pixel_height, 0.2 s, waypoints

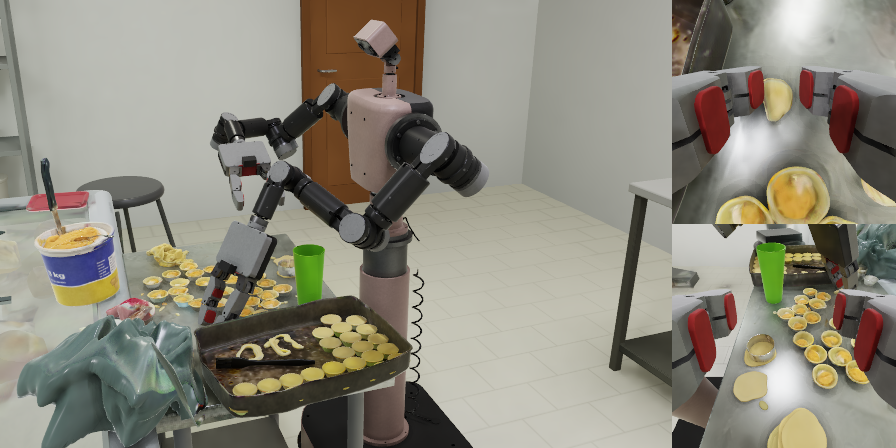R -217 643 1949, 32 41 -85, -94 3 -34, 106. L -304 828 1531, -40 84 -37, -66 2 75, 43. Base. Camera 845, 0 34 94, 100 0 0

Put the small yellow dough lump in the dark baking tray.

R261202201500500501499 L212328017499500499504 B500500500
